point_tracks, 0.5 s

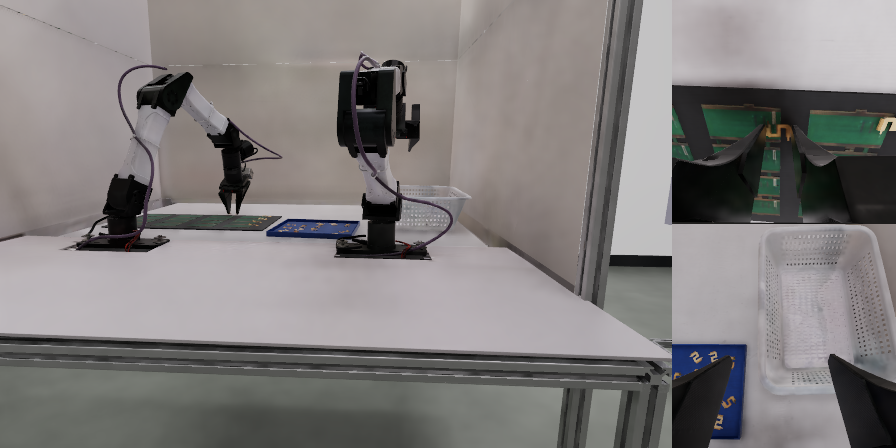R 149 -214 1093, 14 26 96, 99 3 -15, 94. L -340 -49 1334, -3 84 53, 100 7 -6, 27. Camera 226, 0 -98 -18
0: (390.1, 123.5, 0.979)
1: (369.6, 145.5, 1.102)
2: (411.8, 145.6, 1.085)
10: (229.5, 176.4, 1.270)
11: (240.6, 209.6, 1.333)
12: (226.8, 208.7, 1.335)

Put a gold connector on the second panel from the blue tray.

0: (390.1, 123.5, 0.979)
1: (369.6, 145.4, 1.102)
2: (411.8, 145.5, 1.085)
10: (229.4, 173.5, 1.271)
11: (241.6, 205.8, 1.337)
12: (229.9, 205.5, 1.340)
